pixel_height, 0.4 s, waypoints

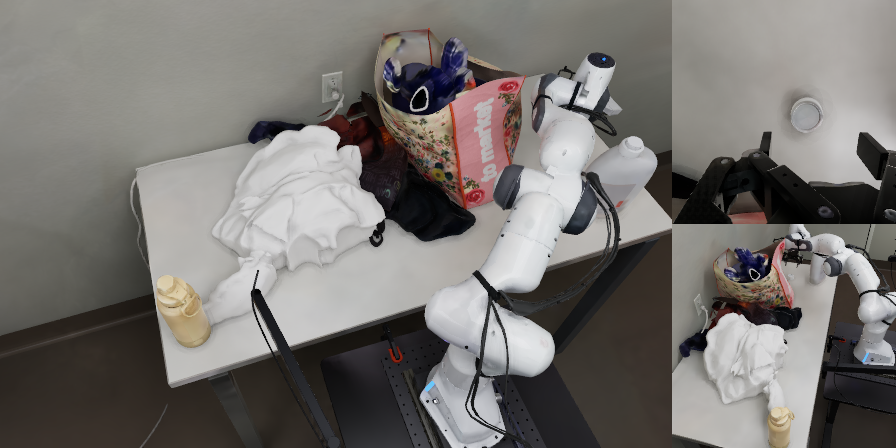R 698 1219 1186, 7 99 13, 37 9 -92, 78. Camera 1329, 0 81 58, 100 0 0

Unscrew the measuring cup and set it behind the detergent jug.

R561142107500500501499
